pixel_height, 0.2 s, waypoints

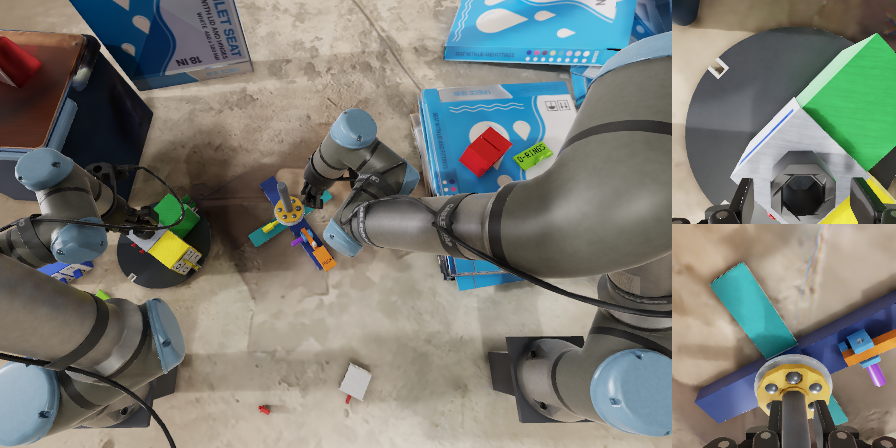R -68 803 354, -34 94 -4, 10 -1 -99, 23. L -483 812 268, 1 100 1, 99 -1 17, 66. Camera 945, 1 94 33, 100 -1 0

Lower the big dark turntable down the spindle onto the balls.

R306197141501500500499 L142229127499500501500
